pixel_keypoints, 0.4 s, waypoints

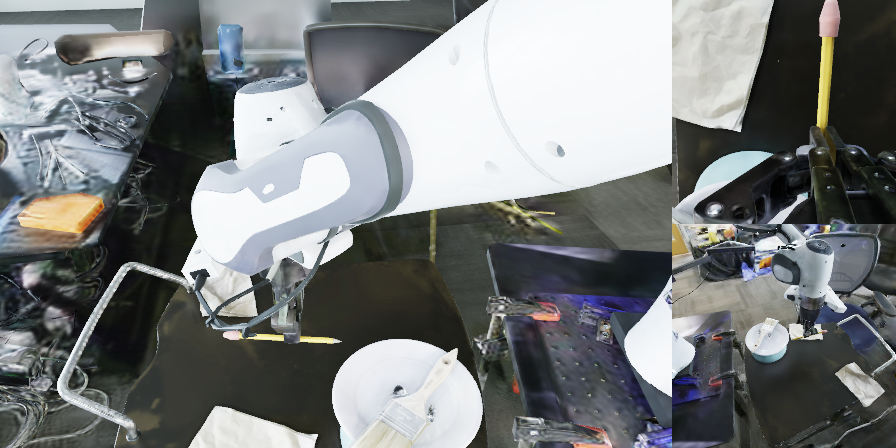R -60 148 691, 0 83 55, 5 -55 83, 6. Camera 633, 0 -82 -57

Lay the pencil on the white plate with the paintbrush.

R502560454505674466498659456
